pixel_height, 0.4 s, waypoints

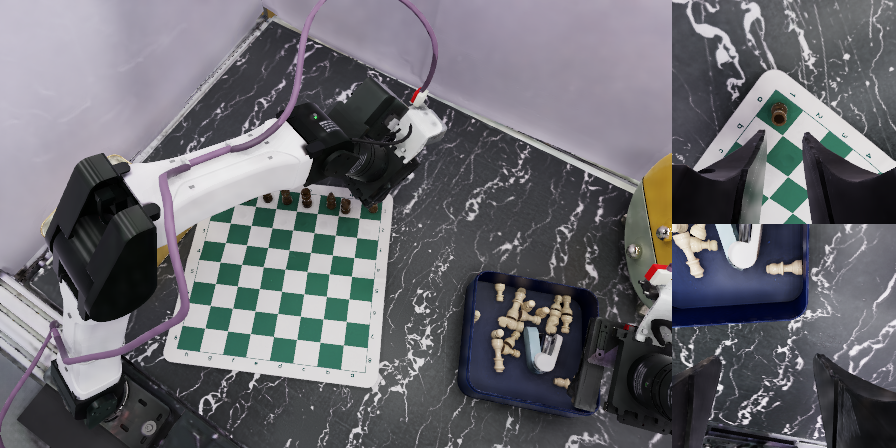R 321 611 45, 8 95 31, 97 0 -26, 69. L 63 678 360, 49 83 28, 52 -2 -85, 27. Camera 768, -1 92 40, 100 1 0

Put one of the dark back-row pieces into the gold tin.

R607393156500500501501 L378189078500497502501
